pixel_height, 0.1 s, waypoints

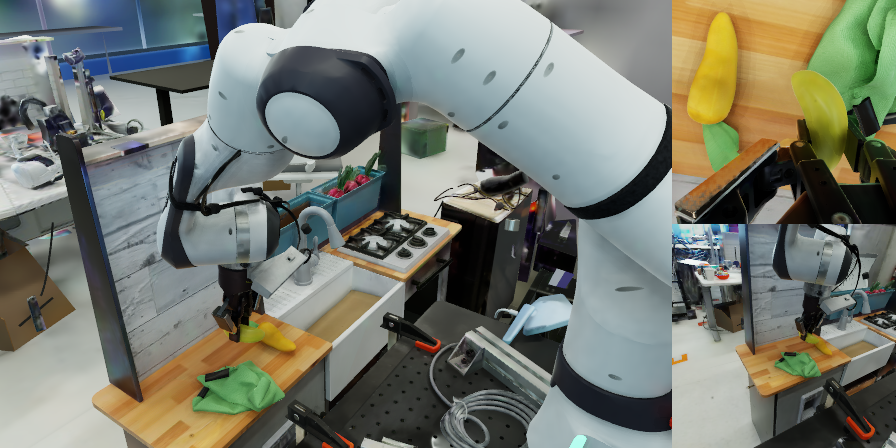R -188 630 819, -7 100 3, -40 0 -92, 26. Camera 724, 0 44 90, 100 0 0

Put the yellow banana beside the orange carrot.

R240335055498508501474
